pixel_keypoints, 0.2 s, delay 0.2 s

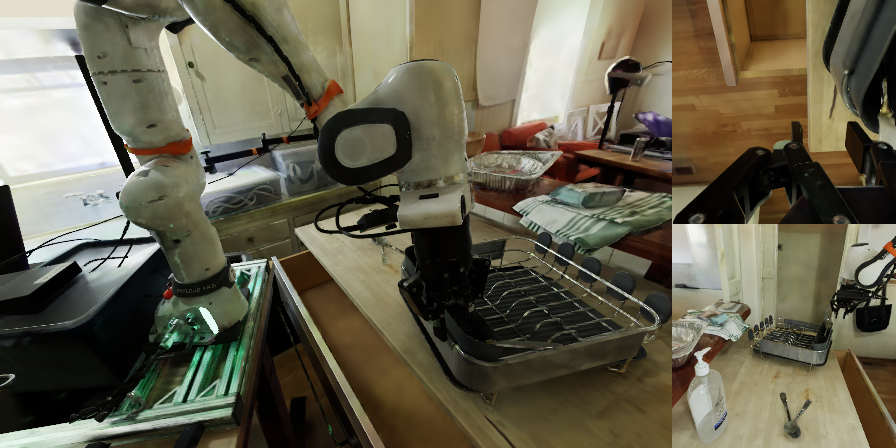R 166 147 398, 19 96 21, 93 -24 28, 38. Camera 514, -11 -90 -43

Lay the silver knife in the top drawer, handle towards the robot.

R638501551630632493665619492
